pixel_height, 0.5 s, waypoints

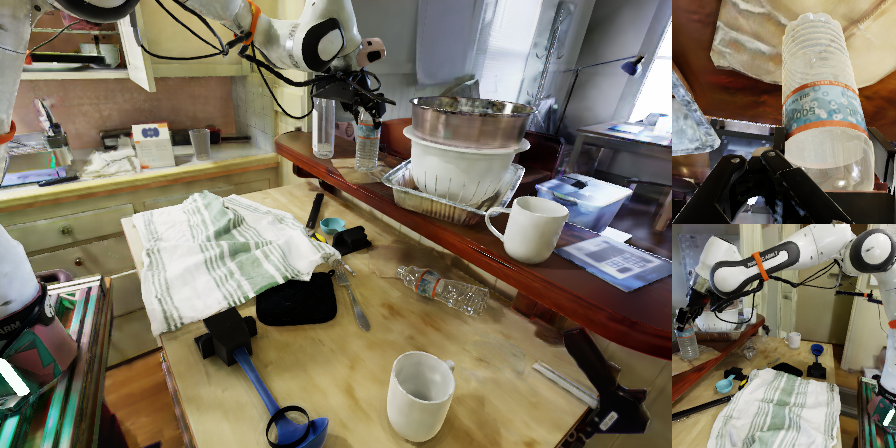R 96 192 963, 37 85 38, -72 1 69, 62. Camera 489, 2 46 89, 100 -4 0

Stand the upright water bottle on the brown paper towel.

R367125290502499500461
